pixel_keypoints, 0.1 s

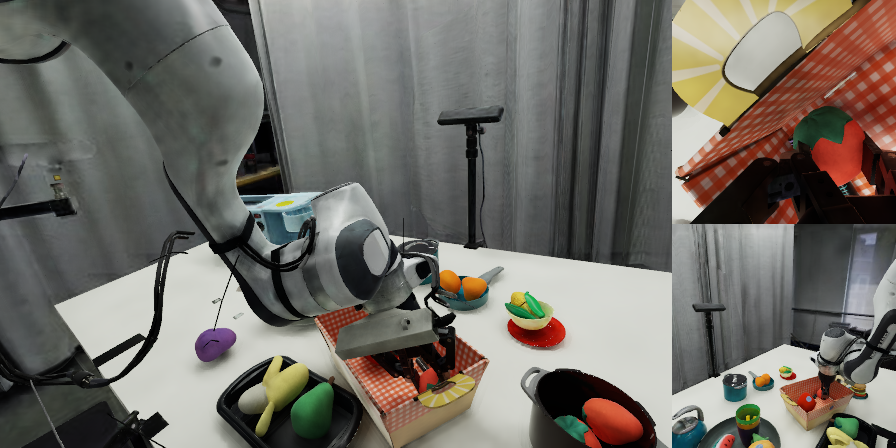R 153 254 523, 45 87 18, -83 34 44, 39. Camera 464, -16 -94 -31

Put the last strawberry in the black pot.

R556594467596690484584693453
